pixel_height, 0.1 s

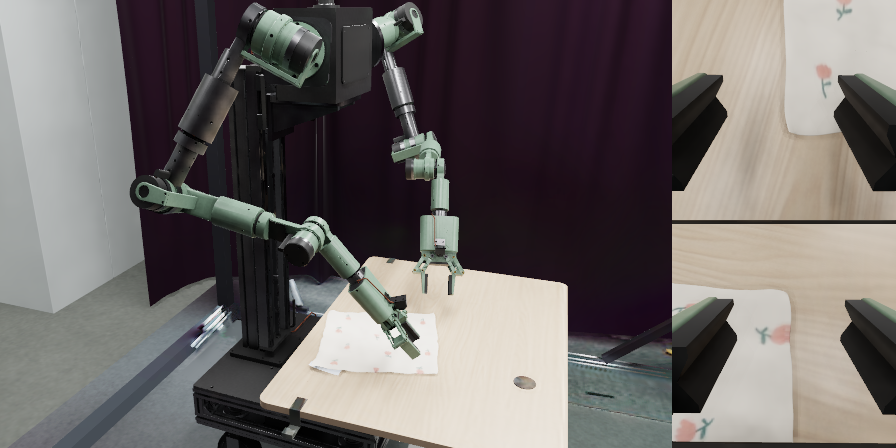R 167 682 1112, 63 77 -7, -11 0 -99, 52. L 260 681 1367, -7 82 -57, -99 -1 10, 53. Base. Camera 756, 0 34 94, 100 0 0

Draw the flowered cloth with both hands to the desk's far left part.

R417356048500502501487 L436302048501502500486
